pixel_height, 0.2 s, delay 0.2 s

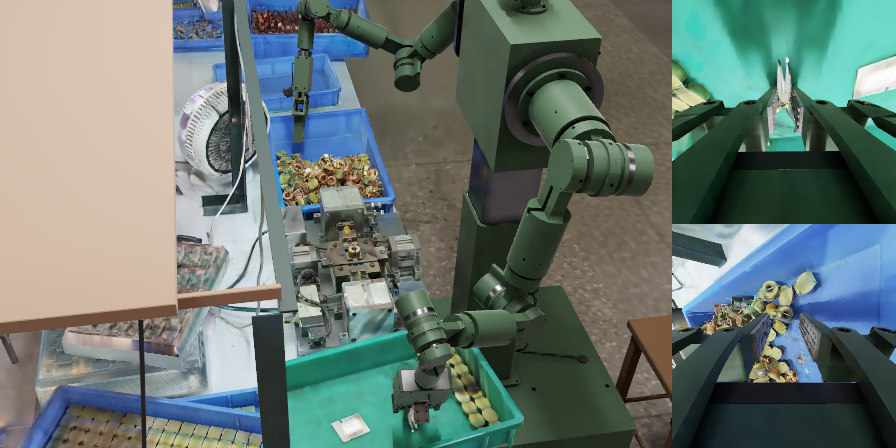R -102 1265 1978, -8 88 -47, 8 48 87, 37. L 146 1318 1080, -3 91 42, -100 0 -8, 17. Camera 1346, 0 62 78, 100 0 0

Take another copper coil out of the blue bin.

R298149051500500500501 L413408051500500500521
